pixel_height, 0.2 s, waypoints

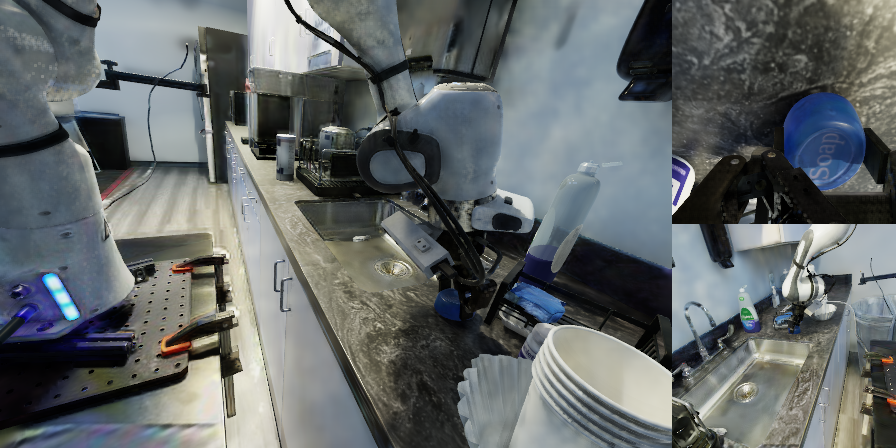R 242 291 380, 28 96 8, -25 -1 97, 57. Camera 308, 4 40 92, 99 -11 0

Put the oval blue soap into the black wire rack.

R454302019500500500460
